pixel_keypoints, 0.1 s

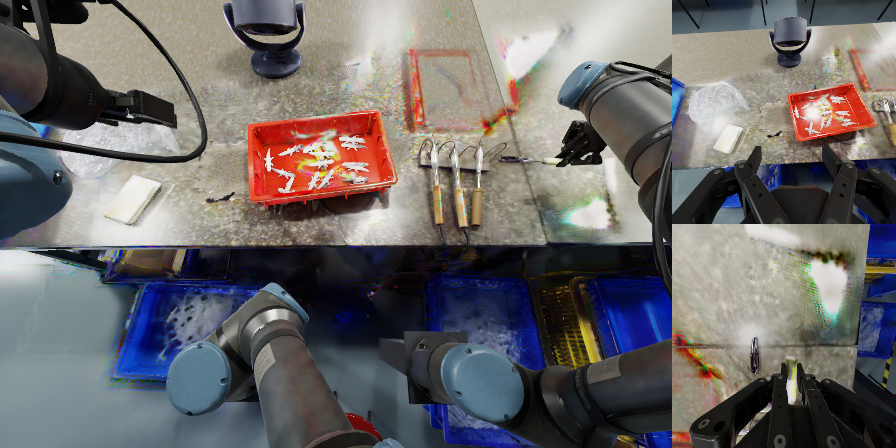R 620 -174 732, 0 37 93, -1 93 -37, 17. L -296 -161 415, 2 -15 99, 100 4 -1, 88. Camera 753, 0 -37 -93

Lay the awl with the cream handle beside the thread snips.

R738389604704422584706431594
